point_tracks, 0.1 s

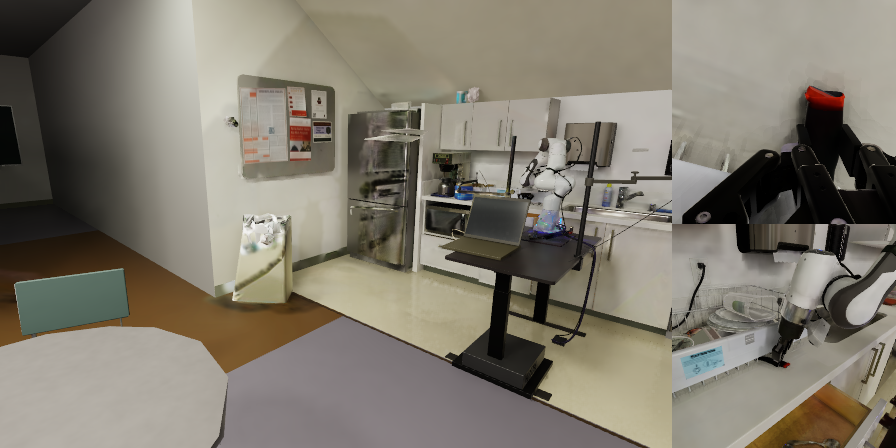R 1682 -183 3326, 8 88 47, -94 -8 32, 27. Camera 587, 0 -97 -23
0: (526.4, 191.2, 3.269)
1: (527.2, 203.7, 3.318)
2: (521.4, 203.4, 3.333)

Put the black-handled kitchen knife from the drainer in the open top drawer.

0: (526.7, 191.5, 3.251)
1: (525.7, 203.9, 3.305)
2: (523.2, 203.8, 3.310)
